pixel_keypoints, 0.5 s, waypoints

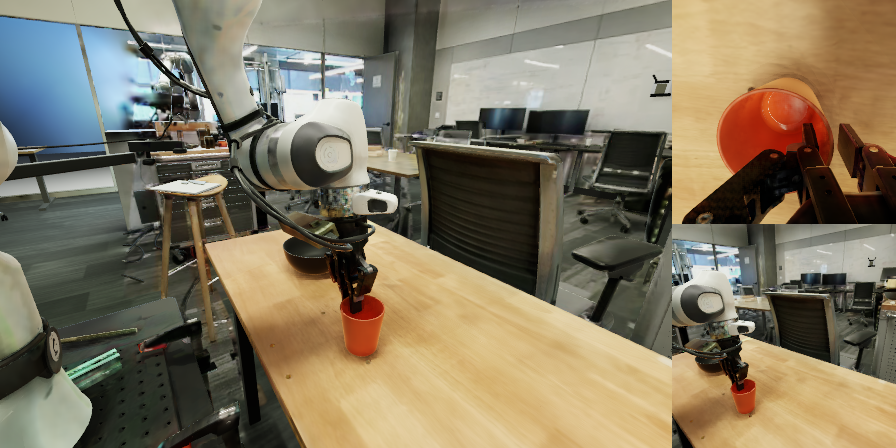R 29 145 566, 8 97 21, -52 -14 84, 20. Camera 395, 0 -94 -33

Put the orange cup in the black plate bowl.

R510521496518618511512612482
